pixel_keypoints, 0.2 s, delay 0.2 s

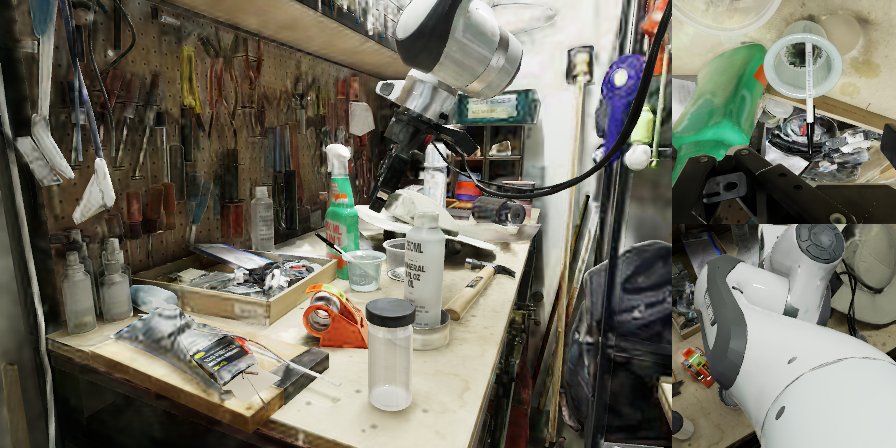R 68 -34 738, -41 87 29, -9 28 -96, 83. Camera 264, -2 -98 -18

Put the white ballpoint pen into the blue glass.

R570375496539460499539480491
